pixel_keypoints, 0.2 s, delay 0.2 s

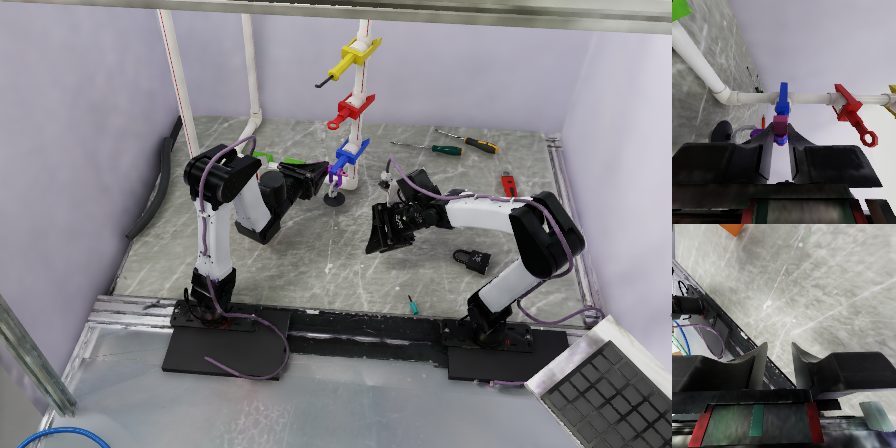R 93 54 1402, -64 25 73, 75 -3 66, 40. L -35 -140 1503, 45 -67 60, 0 -66 -75, 19. Camera 1165, -1 -68 -74

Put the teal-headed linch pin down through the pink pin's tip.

R588543474551581484571580473 L463462500486412505486421495
